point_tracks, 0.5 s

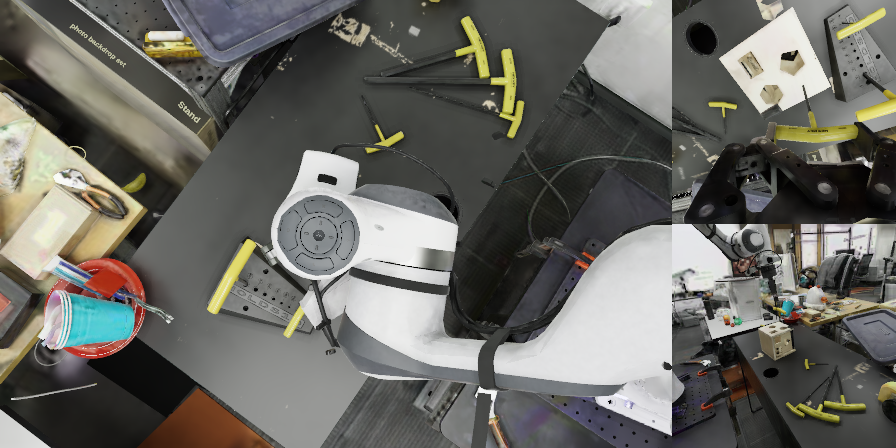R -34 6 838, -5 -1 100, -86 52 -4, 79. Camera 1111, 0 -14 -99
0: (313.5, 229.4, 0.718)
1: (341.8, 210.1, 0.840)
2: (282.5, 245.8, 0.836)

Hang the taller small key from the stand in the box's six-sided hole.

0: (340.9, 182.2, 0.739)
1: (356.6, 184.1, 0.860)
2: (318.2, 195.1, 0.858)
